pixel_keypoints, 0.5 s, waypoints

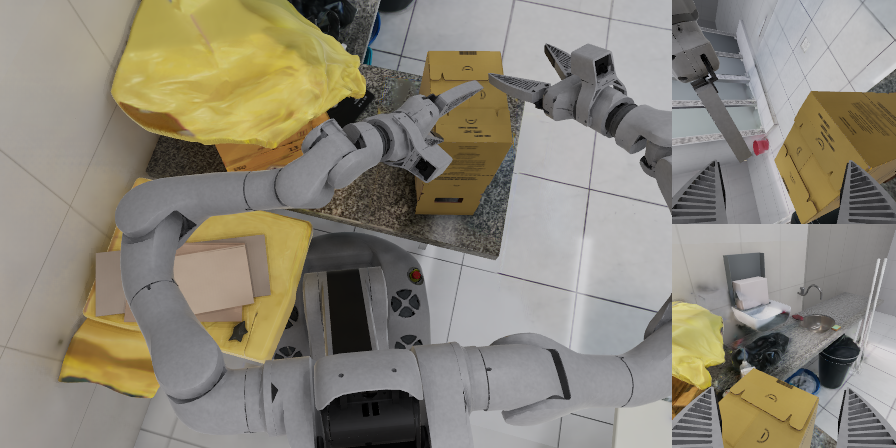R 354 -305 1068, -42 -56 71, 87 -47 15, 119. L 225 -207 1040, 67 -32 67, -40 61 69, 119. Camera 1442, -2 -34 -94

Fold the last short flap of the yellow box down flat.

done
